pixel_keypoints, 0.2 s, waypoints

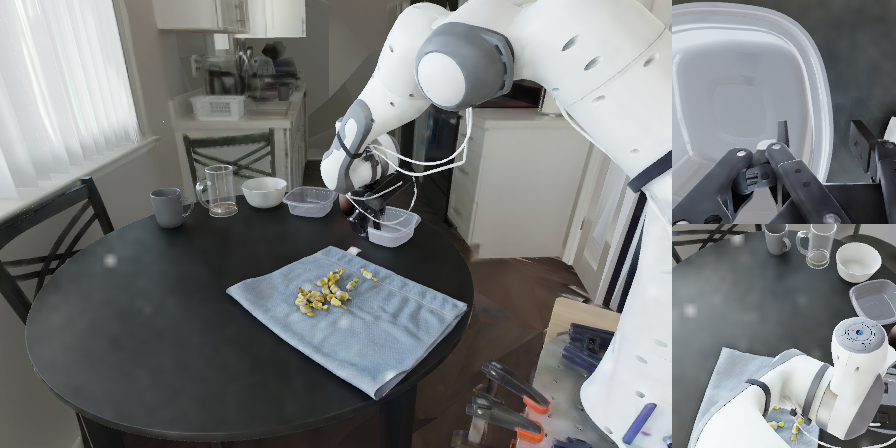R 101 26 1088, 20 80 57, -67 53 -52, 49. Camera 507, 0 -91 -41

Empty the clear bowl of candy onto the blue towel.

R526446479541491483524513478
